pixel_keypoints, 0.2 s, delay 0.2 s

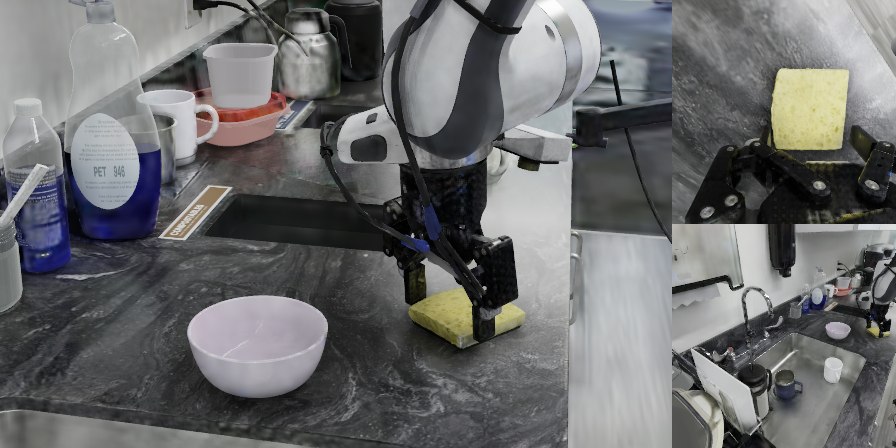R 105 90 930, 9 90 44, 60 30 -74, 88. Camera 448, 0 -93 -38

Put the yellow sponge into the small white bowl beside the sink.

R606473503586626487637666519
